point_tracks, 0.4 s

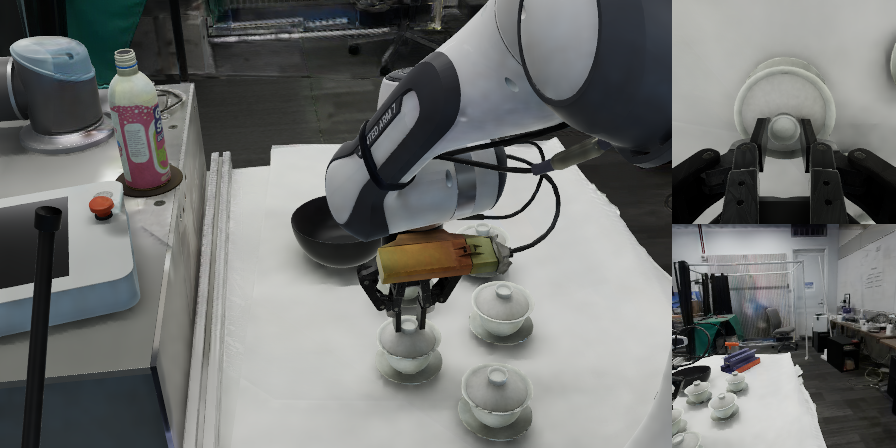R 96 126 968, 3 83 55, 99 -11 11, 25. Camera 732, -4 -83 -55
0: (411.1, 245.5, 0.902)
1: (392.2, 321.9, 0.966)
2: (425.6, 317.6, 0.971)

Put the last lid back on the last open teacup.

0: (412.3, 229.9, 0.888)
1: (371.5, 311.1, 0.949)
2: (448.1, 301.4, 0.960)
